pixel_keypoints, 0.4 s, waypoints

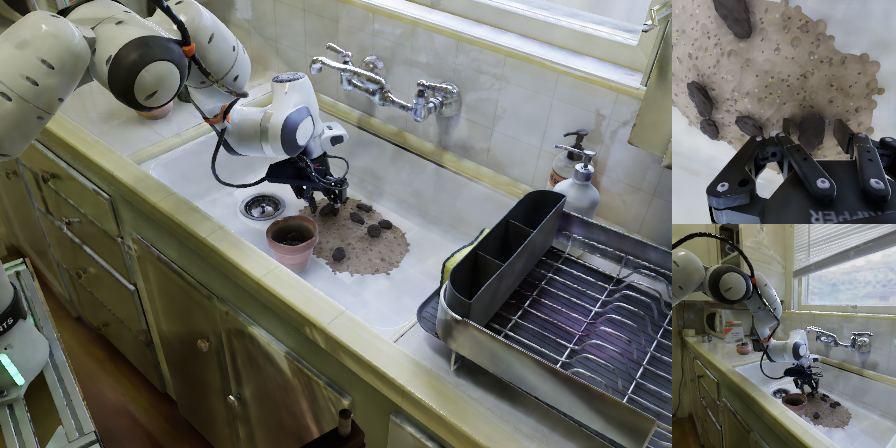R -26 -33 1440, 20 76 62, -90 -11 43, 50. Camera 918, 0 -78 -63

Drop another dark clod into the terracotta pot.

R479417502495479509486478496
